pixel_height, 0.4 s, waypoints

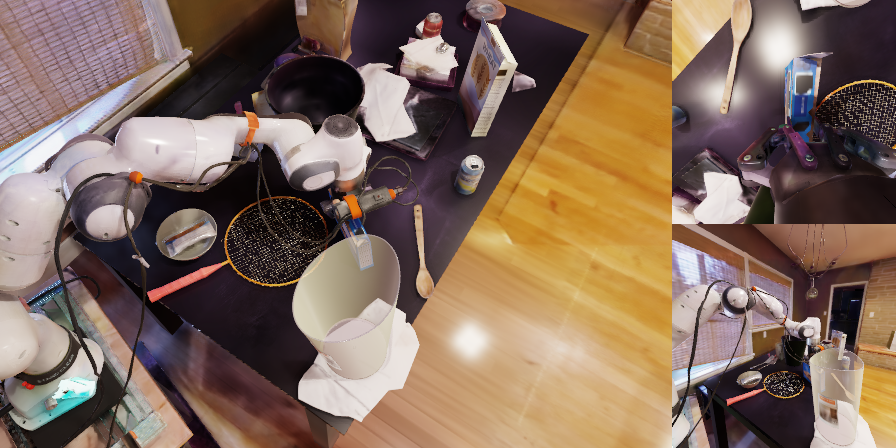R 34 1035 675, 7 100 2, -92 8 -38, 41. Camera 1174, 0 85 53, 100 0 0

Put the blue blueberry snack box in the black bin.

R341170302507487491499
